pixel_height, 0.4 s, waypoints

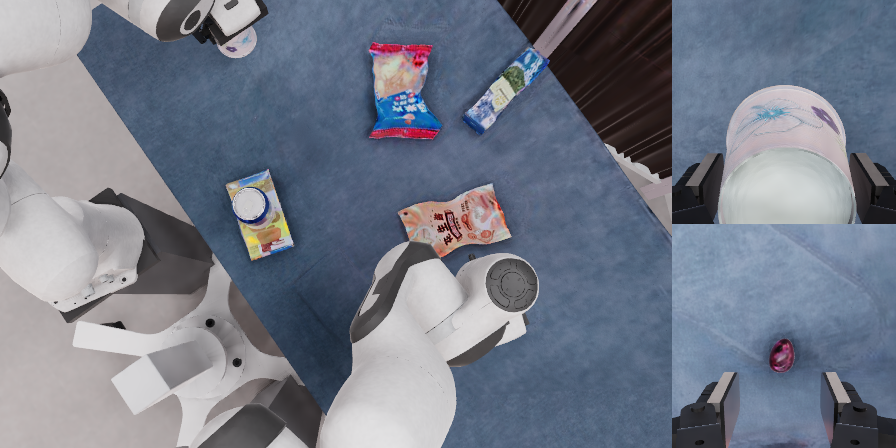R 212 1138 12, 0 100 -1, -93 0 -36, 40. L -198 1074 471, 0 100 0, -81 0 -58, 60. Camera 1214, -1 99 11, 100 1 0

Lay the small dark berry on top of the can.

R458290022500503500499 L231027140500500500501
